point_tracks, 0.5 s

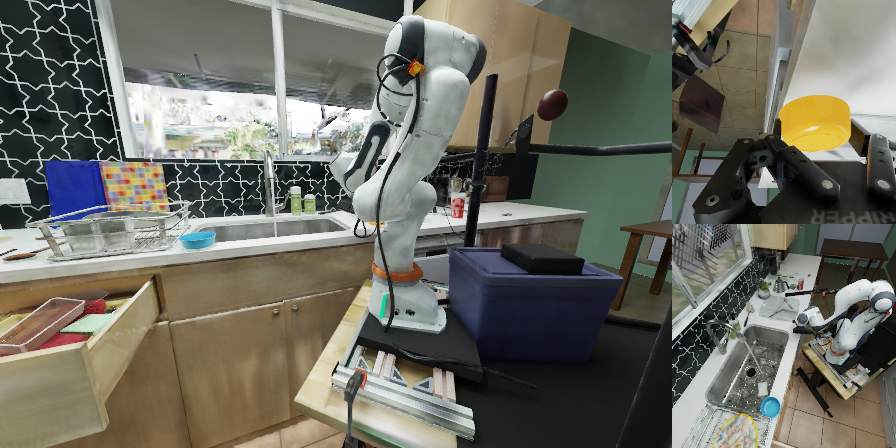R 188 -15 1022, 55 69 47, -48 -20 85, 70. Camera 266, 0 -97 -22
0: (364.5, 201.2, 0.965)
1: (384.1, 222.6, 0.984)
2: (371.3, 218.9, 1.061)

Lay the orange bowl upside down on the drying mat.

0: (350.2, 194.0, 0.961)
1: (365.5, 215.0, 1.009)
2: (357.3, 213.6, 1.046)
